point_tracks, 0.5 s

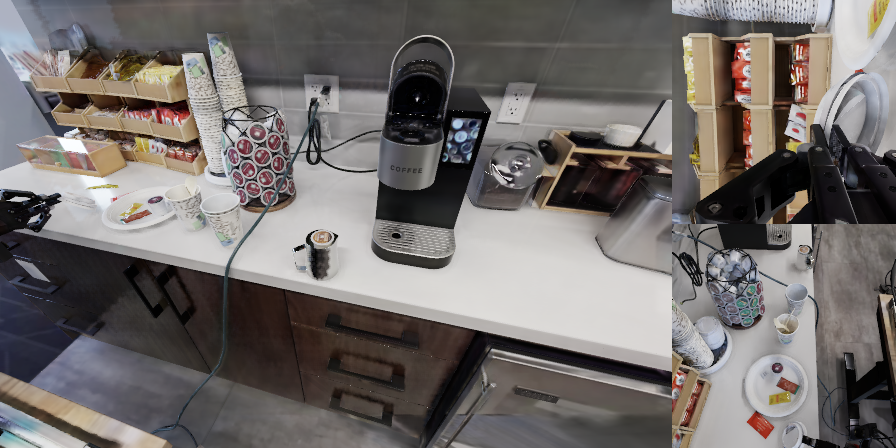R -781 -71 761, 53 -51 67, 1 80 60, 10. Camera 473, -1 -80 -60
0: (-2.6, 220.2, 0.680)
1: (52.7, 193.8, 0.752)
2: (59.5, 203.1, 0.770)

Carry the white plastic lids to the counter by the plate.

0: (-3.1, 220.0, 0.679)
1: (48.8, 188.6, 0.741)
2: (62.7, 207.6, 0.778)
